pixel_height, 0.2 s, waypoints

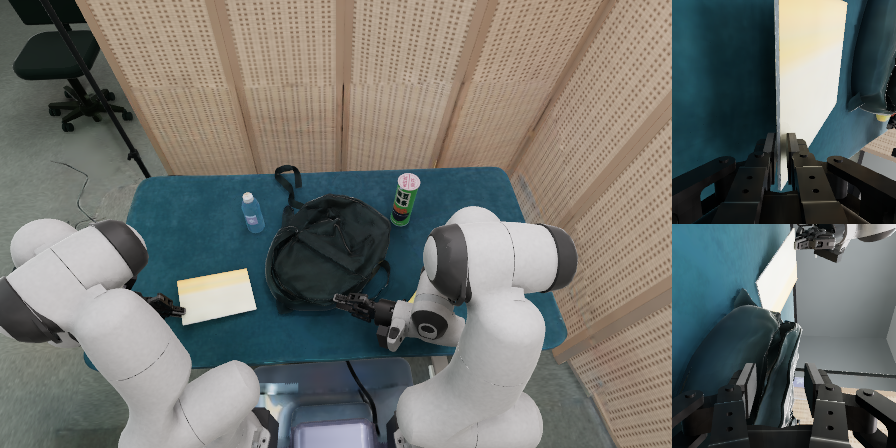R 15 1042 433, -92 19 33, -18 -98 7, 35. L -458 1081 420, 79 60 8, 58 -79 21, 8. Camera 1138, 0 83 56, 100 0 0

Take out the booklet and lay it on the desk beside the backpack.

R342304098500499502499 L179312029504498497492
